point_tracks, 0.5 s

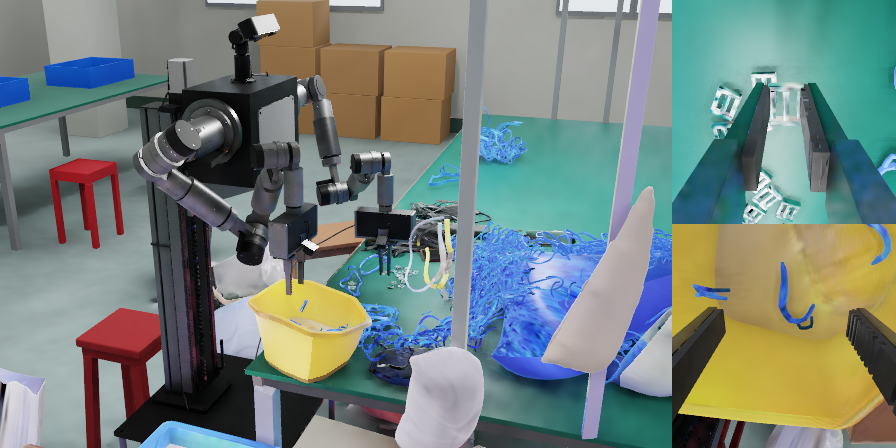R -94 137 1688, -1 94 34, -39 31 -87, 55. L 135 128 2031, 2 95 32, -95 -8 29, 14. Camera 869, 0 -94 -34
0: (294.2, 235.0, 1.647)
1: (302.0, 277.9, 1.720)
2: (287.6, 290.4, 1.655)
10: (385.2, 229.2, 1.993)
11: (379.0, 269.8, 2.036)
12: (391.0, 271.1, 2.026)

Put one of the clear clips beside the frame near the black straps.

0: (294.2, 235.1, 1.647)
1: (301.9, 278.0, 1.720)
2: (287.5, 290.5, 1.655)
10: (372.7, 217.0, 2.110)
11: (369.0, 256.3, 2.148)
12: (375.4, 255.4, 2.154)
